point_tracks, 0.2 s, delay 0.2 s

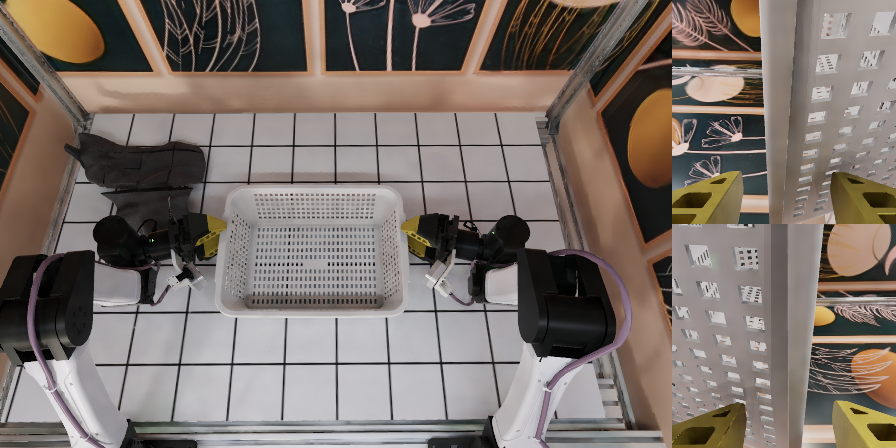R 133 17 834, -97 -20 9, 0 -43 -90, 40. L -217 15 835, 97 -22 11, 0 45 89, 40. Camera 865, 0 -42 -91
0: (468.1, 245.5, 0.823)
1: (403.2, 238.8, 0.861)
2: (407.7, 226.0, 0.807)
10: (160.1, 246.0, 0.821)
11: (226.9, 238.2, 0.862)
12: (219.6, 224.7, 0.808)

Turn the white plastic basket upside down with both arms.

0: (468.3, 243.5, 0.821)
1: (403.6, 235.0, 0.861)
2: (408.2, 221.8, 0.807)
10: (159.9, 244.0, 0.818)
11: (226.7, 234.7, 0.859)
12: (219.4, 221.6, 0.805)
